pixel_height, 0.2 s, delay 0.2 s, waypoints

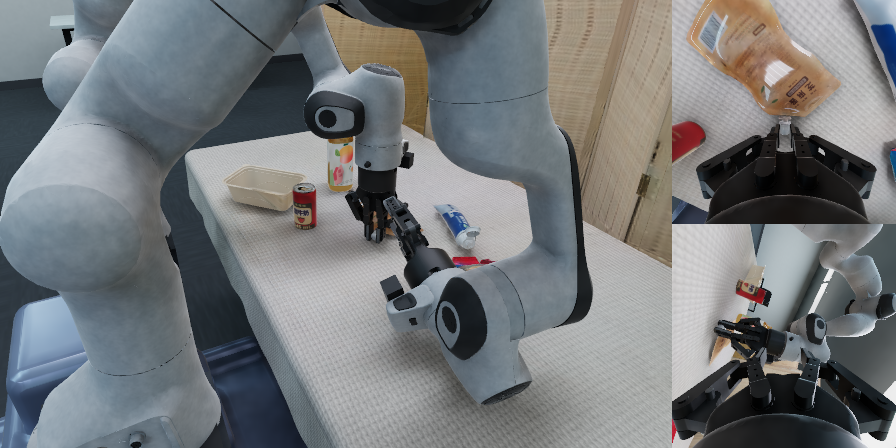R 99 390 704, -34 -26 90, -26 -90 -36, 55. L 79 506 849, 0 100 0, 88 0 -47, 15. Camera 526, 0 50 87, 100 0 0

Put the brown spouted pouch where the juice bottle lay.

R395217135500500500499 L361212064500500501485
